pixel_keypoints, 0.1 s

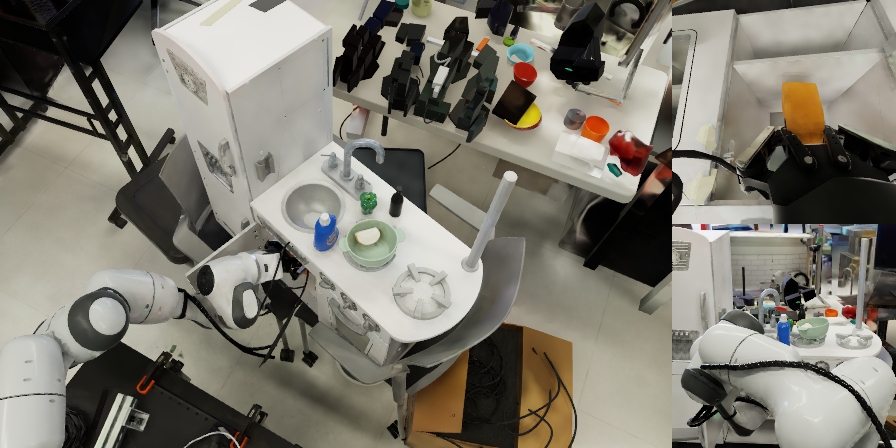R -91 83 1521, 62 -14 77, -64 -65 40, 43. Camera 1434, 0 -52 -85

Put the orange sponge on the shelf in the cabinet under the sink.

R439556516472546520466538509
